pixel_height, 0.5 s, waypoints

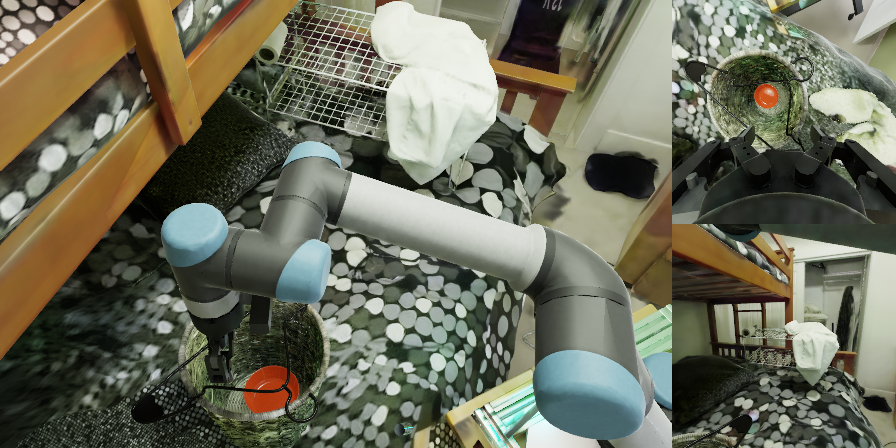R -163 783 321, 0 100 -9, 1 -9 -100, 85. Camera 1193, 0 81 59, 100 0 0

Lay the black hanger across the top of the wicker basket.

done
